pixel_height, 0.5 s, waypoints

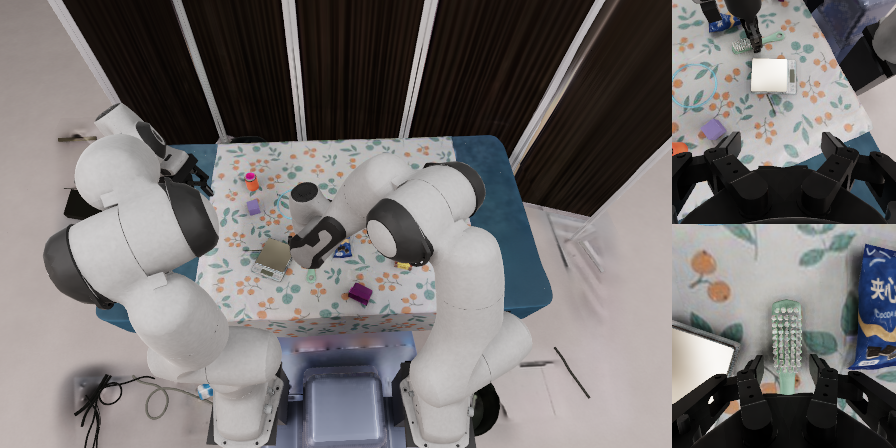R -79 1113 583, 0 100 0, 100 0 -1, 49. L -376 898 615, 40 91 -15, -37 0 -93, 85. Camera 1137, 0 85 53, 100 0 0

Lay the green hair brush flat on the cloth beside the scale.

R312252027500499500451
